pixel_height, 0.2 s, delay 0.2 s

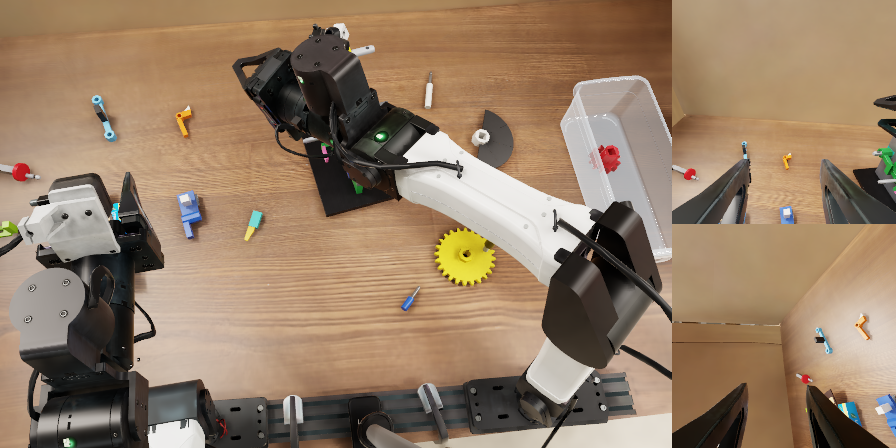R -114 594 443, -69 35 63, 38 92 -10, 37. L -244 528 251, -17 14 97, 99 -1 17, 43. Camera 891, -1 93 37, 100 1 0

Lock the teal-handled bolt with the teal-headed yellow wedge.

R261110238507515469501 L108189363500500500501
